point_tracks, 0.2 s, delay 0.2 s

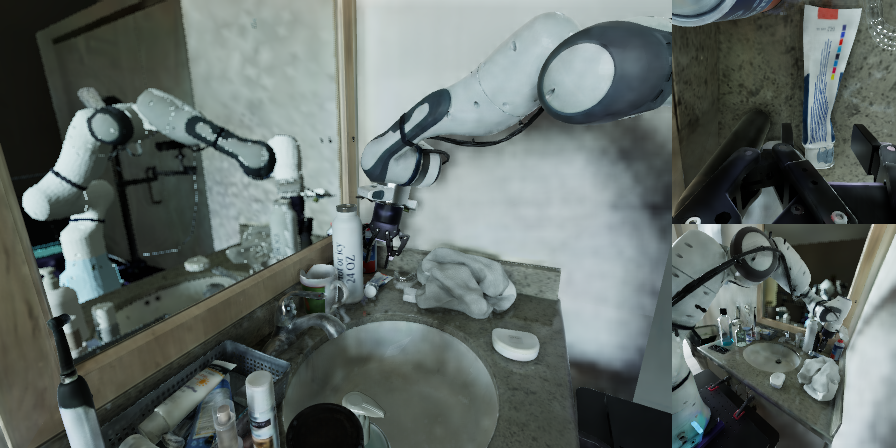R 112 103 884, -17 96 22, 90 24 -35, 50. Camera 414, -4 -96 -26
0: (386.4, 219.3, 0.857)
1: (365.2, 258.1, 0.896)
2: (389.6, 265.4, 0.872)

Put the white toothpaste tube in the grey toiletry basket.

0: (387.2, 235.8, 0.863)
1: (364.8, 272.5, 0.904)
2: (388.7, 281.4, 0.878)
